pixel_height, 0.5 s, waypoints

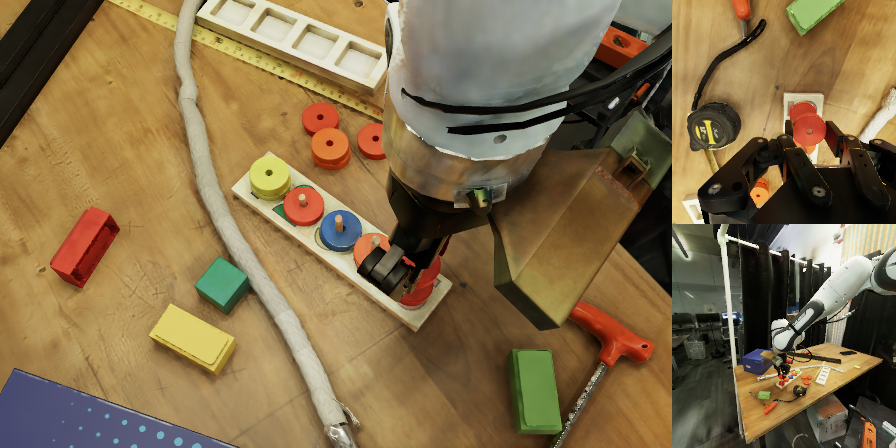R 66 475 210, 0 100 0, -63 0 -78, 35. Camera 546, 0 89 45, 100 0 0

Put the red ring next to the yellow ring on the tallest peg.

R417273040500500500489
